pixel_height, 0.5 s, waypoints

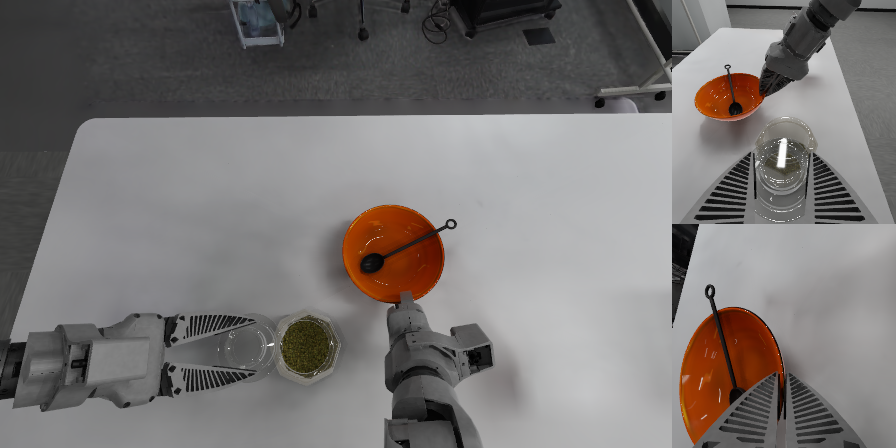R 134 622 73, 13 84 52, 21 49 -85, 6. L -133 501 -10, 74 67 7, 9 0 -100, 61. Camera 705, 0 94 34, 100 0 0

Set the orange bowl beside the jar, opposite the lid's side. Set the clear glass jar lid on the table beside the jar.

R413339082500503500495 L223348168500500499489
